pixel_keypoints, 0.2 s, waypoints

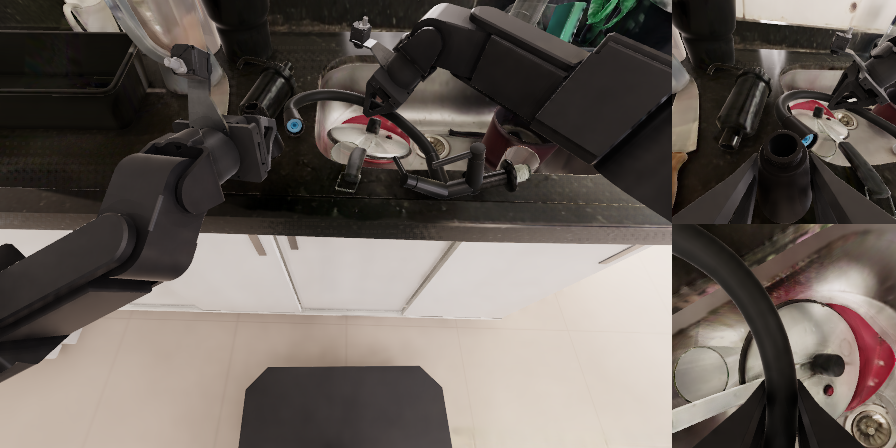R 67 -219 566, -44 29 85, 51 -70 50, 20. L -107 -133 406, 30 -58 76, 95 15 -26, 39. Base. Camera 546, 0 -50 -86

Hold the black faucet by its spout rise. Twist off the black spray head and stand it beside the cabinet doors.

R574259504533335515539326497 L374427547427361543414358512 B500500500
